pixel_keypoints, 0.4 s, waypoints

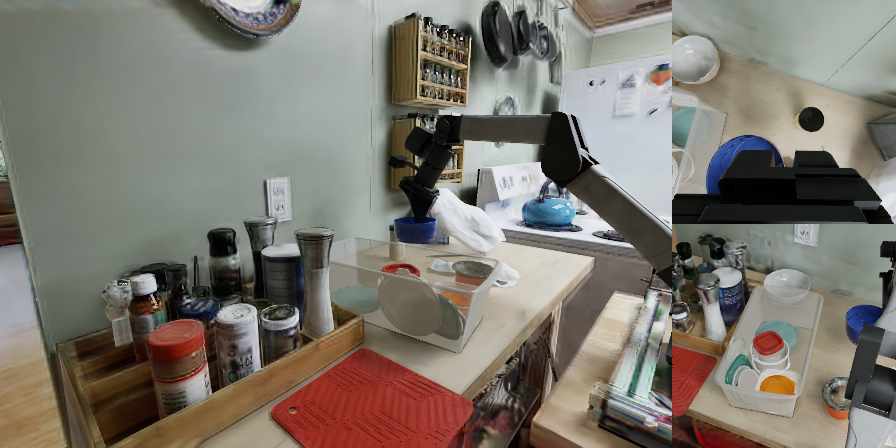R 226 -9 872, -40 82 41, 49 -18 85, 3. Camera 312, -2 -98 -21

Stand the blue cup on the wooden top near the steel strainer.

R606480498580535501582534494
